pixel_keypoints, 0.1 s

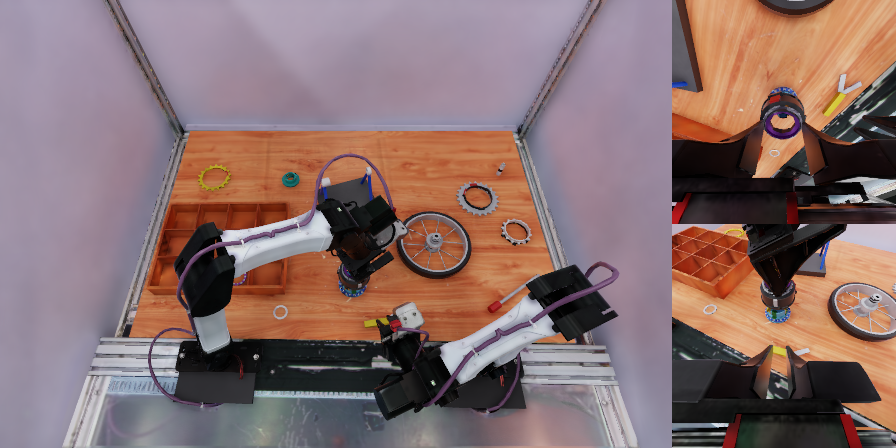R 109 218 848, -39 -62 68, 91 -38 18, 22. L 49 102 903, 30 33 90, 51 74 -44, 62. Camera 936, -2 -51 -86

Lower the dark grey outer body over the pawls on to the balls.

R576713500541649501555639499 L505549515522577524514558503
